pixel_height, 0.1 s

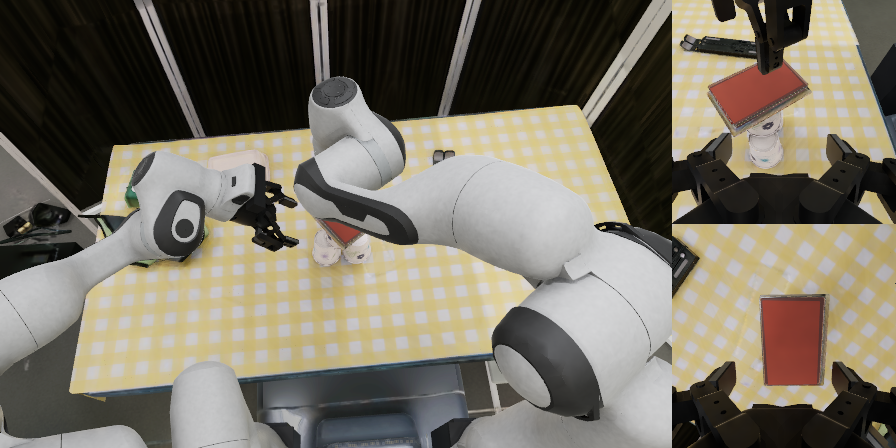R -8 869 525, 2 100 4, -77 4 -63, 85. L -111 898 481, 70 71 5, 7 0 -100, 85. Camera 1121, -2 88 47, 100 2 0

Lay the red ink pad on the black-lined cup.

R341201249495499503501 L294223223500500500501
